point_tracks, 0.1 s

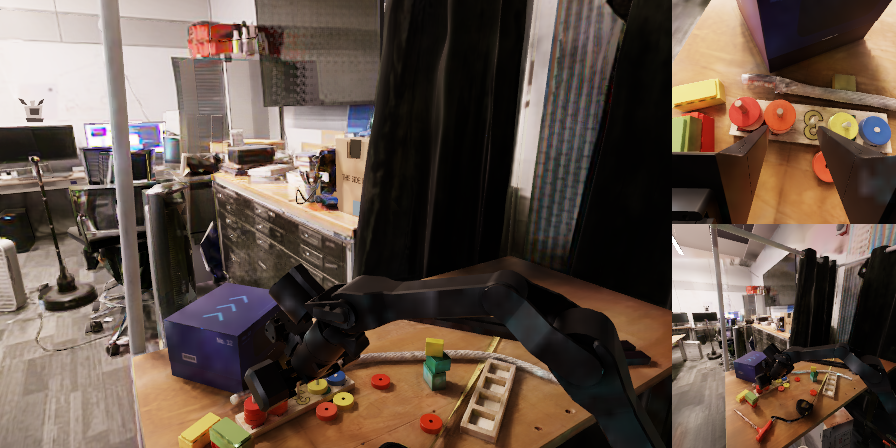R -73 263 695, -39 65 65, 74 -19 64, 46. Camera 506, -2 -96 -27
0: (318.6, 350.9, 0.616)
1: (275.3, 392.8, 0.674)
2: (307.6, 375.4, 0.716)

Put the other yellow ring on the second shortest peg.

0: (353.1, 349.4, 0.643)
1: (309.4, 388.6, 0.703)
2: (340.0, 372.7, 0.744)
